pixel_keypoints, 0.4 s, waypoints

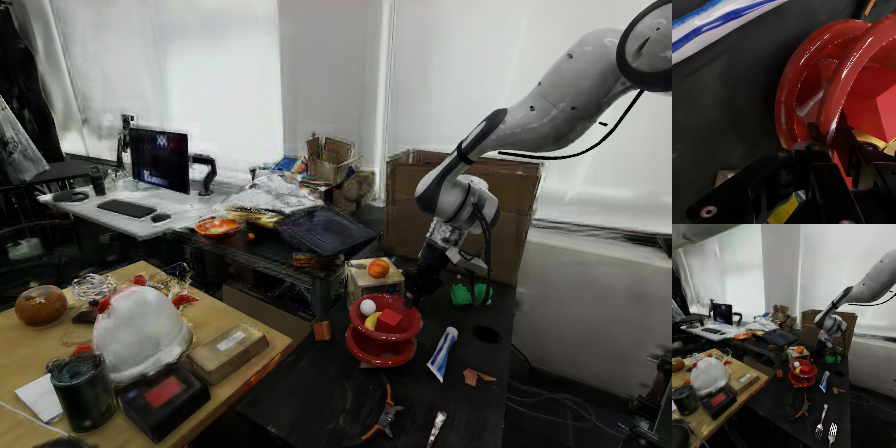R 193 203 833, -42 90 10, -75 -28 -59, 15. Camera 620, 1 -93 -37

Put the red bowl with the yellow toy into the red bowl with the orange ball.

R593578523575639517571638528
